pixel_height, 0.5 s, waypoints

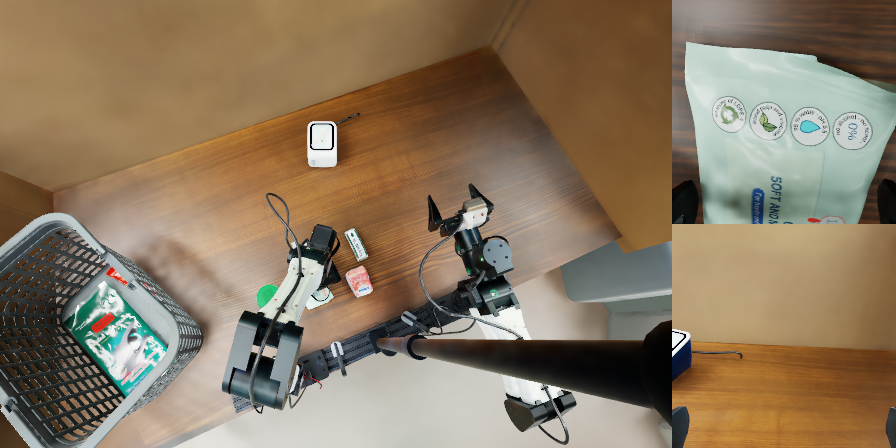R 279 731 321, -24 -2 97, 96 -12 24, 101. L -59 910 134, -4 100 -2, 92 5 39, 83. Camera 936, 0 95 32, 100 0 0

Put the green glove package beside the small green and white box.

R451195205500500500500 L313279105500500500501
